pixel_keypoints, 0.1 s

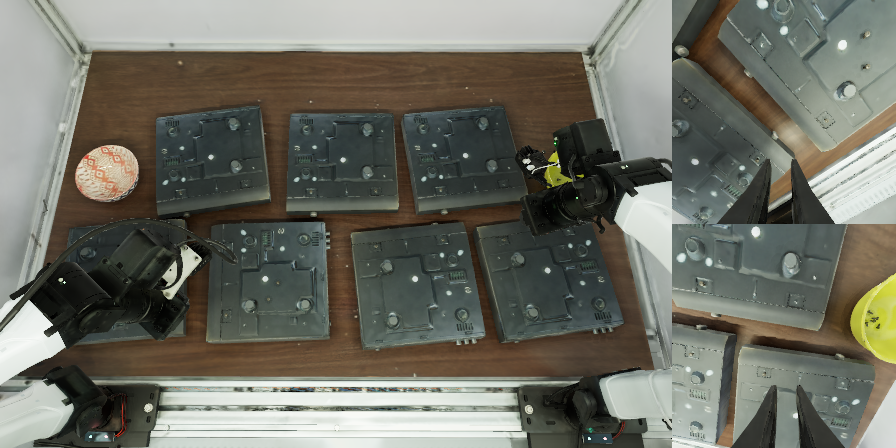R 336 -12 824, -9 16 98, 95 -28 13, 17. L -257 128 777, 16 18 97, 77 59 -24, 18. Camera 861, 0 -36 -93

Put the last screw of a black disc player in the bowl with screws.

R724484504676505504697495504 L286617497338629499319607498
